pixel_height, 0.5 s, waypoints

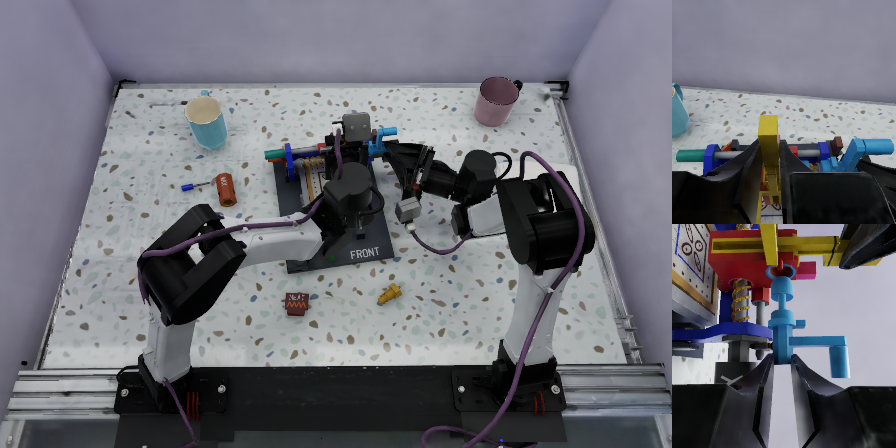R 103 806 610, -94 0 34, 0 -100 -1, 18. L 4 736 588, -16 -3 99, 99 0 16, 14. Camera 949, 0 88 48, 100 0 0

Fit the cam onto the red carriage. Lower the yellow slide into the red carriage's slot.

R387151142500500500482 L337143190501500499486
